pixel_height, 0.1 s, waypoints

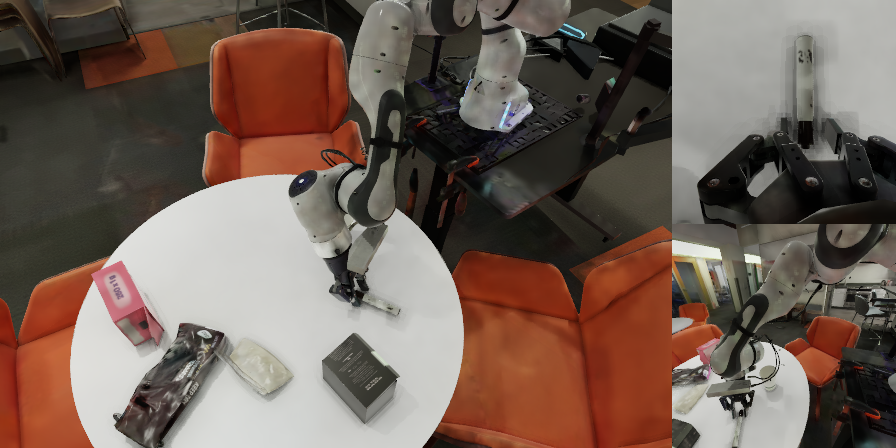R 65 957 601, 38 91 -19, -45 0 -89, 44. Camera 972, 1 76 65, 100 -1 0

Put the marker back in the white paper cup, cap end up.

R360295016501500500459
